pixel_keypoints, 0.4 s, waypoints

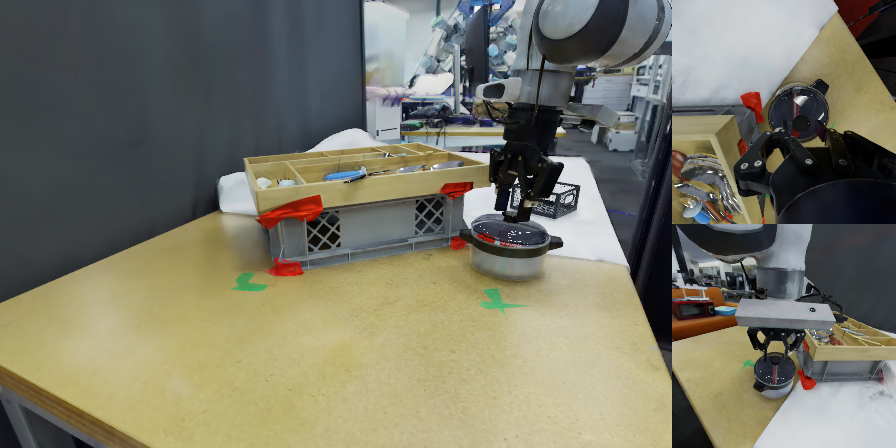R 294 -22 652, -7 95 32, 25 33 -91, 52. Camera 315, -4 -94 -35

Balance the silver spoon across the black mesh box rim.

R686306470656415469687427475
